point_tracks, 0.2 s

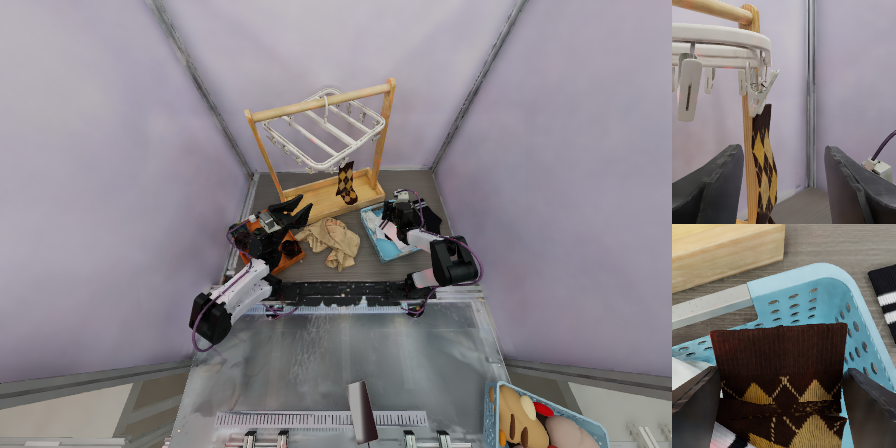R 278 -71 1008, -1 -59 81, 100 -3 -1, 66. L -109 -77 682, 54 -78 -31, 68 62 -39, 43. Camera 950, -3 -50 -86
0: (397.5, 224.0, 0.911)
1: (382.8, 210.1, 1.009)
2: (399.9, 209.7, 1.008)
10: (287.5, 228.8, 0.719)
11: (309.8, 207.0, 0.670)
12: (298.3, 196.2, 0.694)

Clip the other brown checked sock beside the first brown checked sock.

0: (401.6, 222.3, 0.864)
1: (385.1, 206.9, 0.954)
2: (401.8, 205.6, 0.957)
10: (287.5, 228.8, 0.719)
11: (309.9, 207.0, 0.670)
12: (298.4, 196.2, 0.694)
